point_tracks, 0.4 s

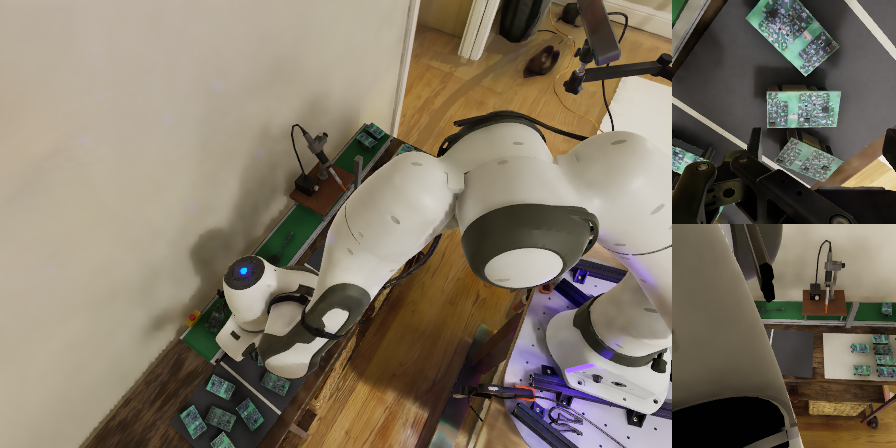R -142 300 903, 2 65 76, 100 -8 4, 88. Camera 993, 0 -51 -86
0: (265.7, 331.6, 0.811)
1: (250.4, 356.7, 0.901)
2: (297.5, 352.4, 0.905)

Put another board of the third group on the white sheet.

0: (261.5, 332.9, 0.819)
1: (246.8, 357.9, 0.908)
2: (293.3, 354.3, 0.911)
